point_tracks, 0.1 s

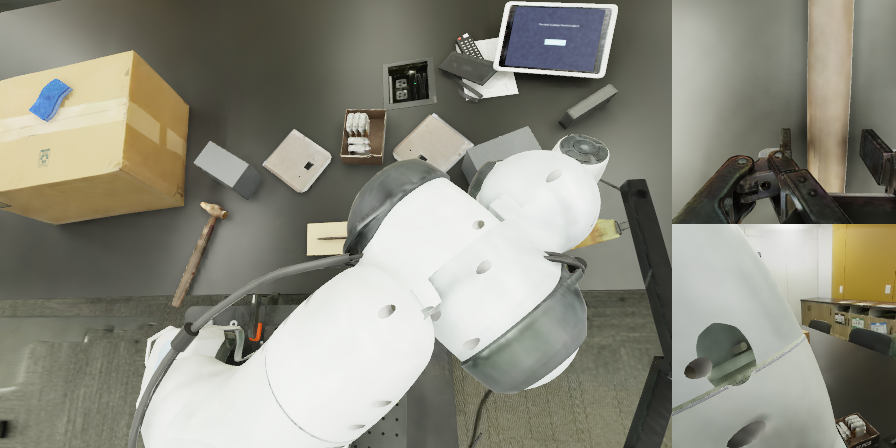R 472 33 878, 23 44 87, -96 27 11, 54. Camera 954, -20 -28 -94
0: (547.3, 214.5, 0.773)
1: (549.5, 233.6, 0.874)
2: (517.9, 241.8, 0.882)

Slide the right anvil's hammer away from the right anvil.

0: (548.5, 198.1, 0.734)
1: (558.4, 218.0, 0.832)
2: (509.9, 230.7, 0.844)
